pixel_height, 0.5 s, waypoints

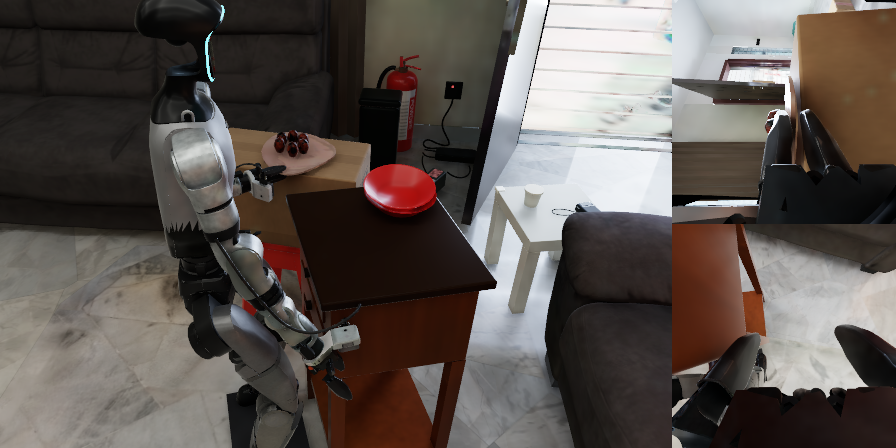R 16 929 708, 57 82 -8, 13 -19 -97, 78. L -146 784 1290, 86 1 51, -1 100 0, 12. Camera 1509, 0 60 80, 100 0 0

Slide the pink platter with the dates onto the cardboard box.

R344380580 L283172724500500499514
